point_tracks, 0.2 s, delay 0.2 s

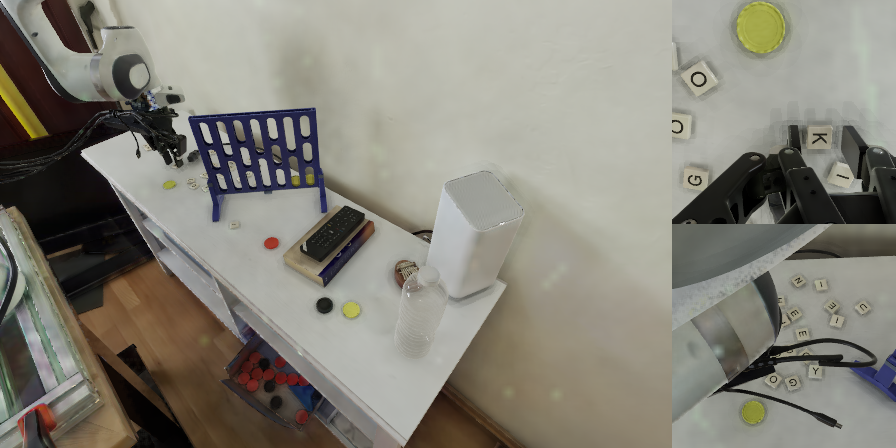R -467 -181 990, 3 72 69, -93 -23 29, 37. Camera 569, -3 -72 -70
0: (157.8, 122.7, 0.907)
1: (181.8, 163.2, 0.981)
2: (166.2, 159.6, 0.998)

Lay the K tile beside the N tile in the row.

0: (159.4, 124.5, 0.914)
1: (183.0, 164.4, 0.989)
2: (167.6, 160.8, 1.005)
